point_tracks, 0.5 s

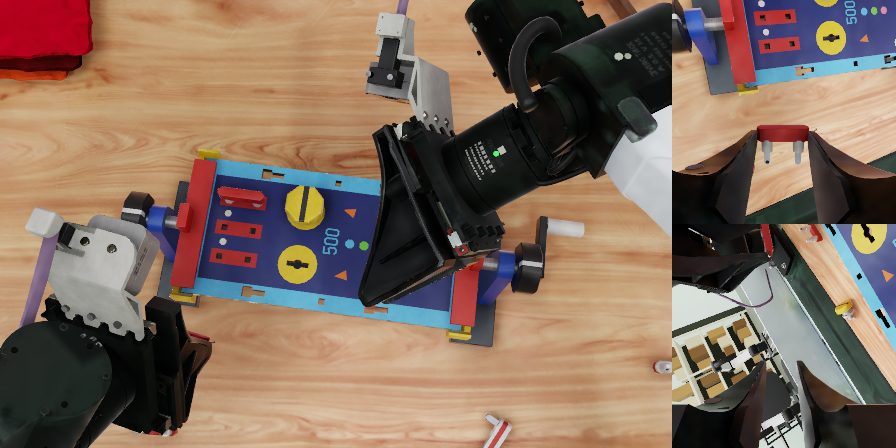R 32 41 529, -78 45 44, 49 -1 87, 24. L -128 92 580, 37 -44 82, 93 22 -30, 41. Camera 755, 0 -24 -97
0: (527.9, 204.5, 0.476)
1: (366.1, 282.4, 0.510)
2: (392.7, 278.0, 0.548)
10: (76.0, 442.7, 0.481)
11: (209.3, 350.1, 0.571)
12: (143.1, 329.5, 0.589)

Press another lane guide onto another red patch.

0: (527.7, 204.3, 0.476)
1: (366.0, 282.4, 0.510)
2: (392.6, 278.0, 0.548)
10: (147.7, 426.2, 0.464)
11: (278.6, 329.8, 0.541)
12: (258.0, 316.6, 0.549)
